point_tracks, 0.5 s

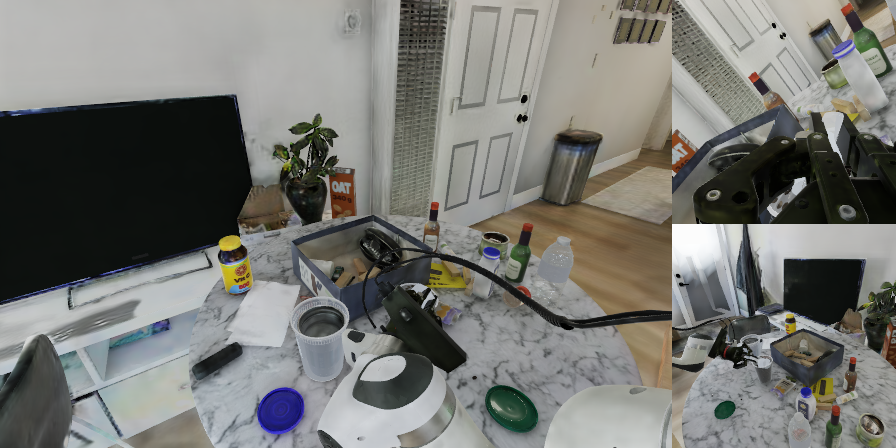R 187 149 656, 54 -40 74, 69 72 -11, 15. Camera 589, -3 -89 -46
0: (405.8, 336.1, 0.567)
1: (422.0, 290.9, 0.658)
2: (434.4, 303.7, 0.654)

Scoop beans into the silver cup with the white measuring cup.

0: (429.9, 306.4, 0.578)
1: (443.0, 284.3, 0.682)
2: (448.8, 292.7, 0.677)
